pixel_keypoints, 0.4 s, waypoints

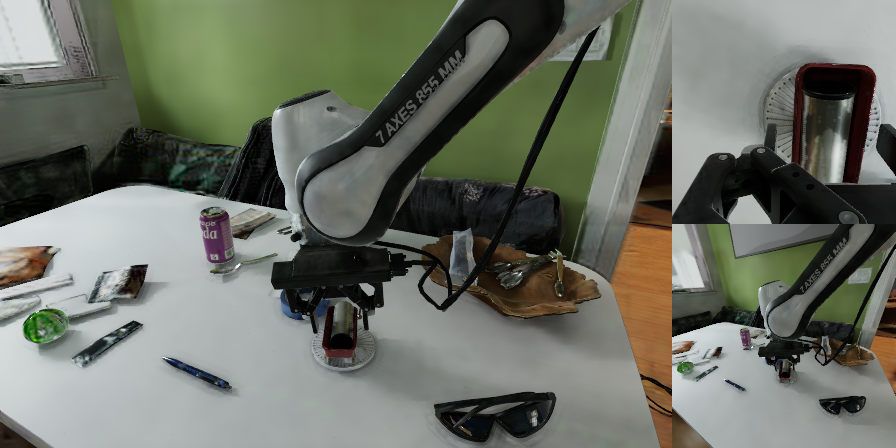R 9 160 584, 14 89 43, -99 10 11, 75. Camera 441, -3 -91 -42

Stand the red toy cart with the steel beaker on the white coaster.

R492518466537617468473625470
